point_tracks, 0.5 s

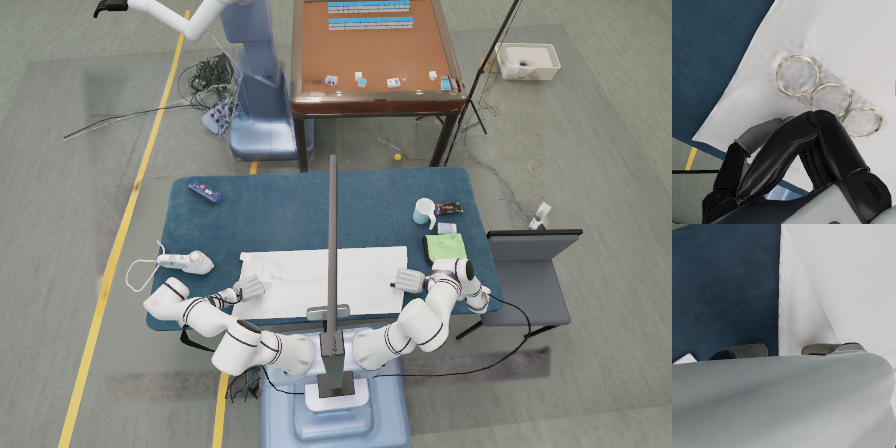R 267 242 1411, -2 47 88, -98 -18 7, 33, tips -17 94 121, -32 123 144, -28 70 86, -43 79 73, -62 80 69. L -329 283 1404, -1 65 76, 84 -41 36, 0, tips 13 99 104, 41 101 135, 33 78 77, 44 84 63, 57 82 49. Camera 1375, -1 -47 -88
0: (410.1, 275.3, 1.305)
1: (410.6, 287.0, 1.409)
2: (397.1, 284.4, 1.413)
3: (-0.017, 0.094, 0.121)
4: (-0.032, 0.123, 0.144)
5: (-0.028, 0.070, 0.086)
6: (-0.043, 0.079, 0.073)
7: (-0.062, 0.080, 0.069)
10: (246.5, 280.2, 1.313)
11: (254.4, 295.2, 1.408)
12: (249.6, 297.7, 1.400)
13: (0.013, 0.099, 0.104)
14: (0.041, 0.101, 0.135)
15: (0.033, 0.078, 0.077)
16: (0.044, 0.084, 0.063)
17: (0.057, 0.082, 0.049)

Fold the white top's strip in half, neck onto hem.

0: (409.9, 275.4, 1.308)
1: (411.3, 287.3, 1.412)
2: (396.0, 284.3, 1.417)
4: (-0.031, 0.122, 0.144)
10: (246.5, 280.3, 1.313)
11: (254.3, 295.2, 1.408)
12: (249.6, 297.7, 1.400)
13: (0.013, 0.099, 0.105)
14: (0.041, 0.101, 0.134)
